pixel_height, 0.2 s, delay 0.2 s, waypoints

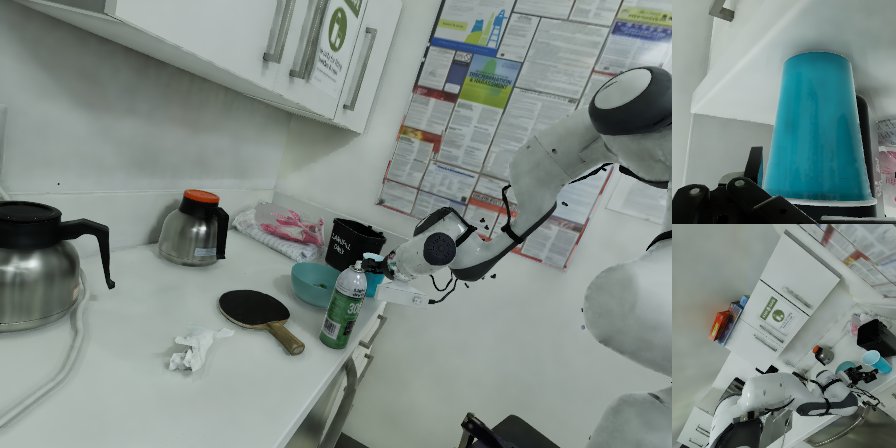R 227 322 964, -10 54 84, -99 2 -13, 88. Camera 411, 6 22 97, 96 -29 0

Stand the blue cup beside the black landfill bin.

R387267131501504502499
